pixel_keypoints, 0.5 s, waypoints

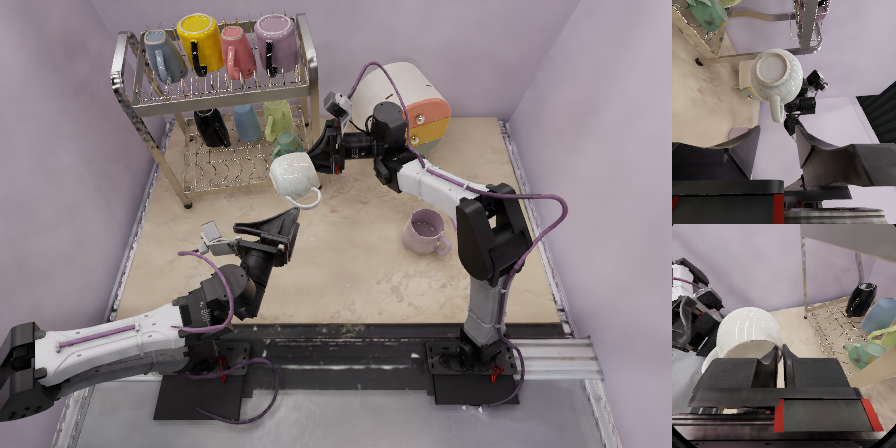R -73 -136 753, -100 5 -4, -6 -73 68, 6. L -88 -8 674, 20 -86 47, 10 -46 -88, 56. Camera 858, 1 -49 -87

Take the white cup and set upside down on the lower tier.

R521398481466404473465396467 L442572474461472472464498469
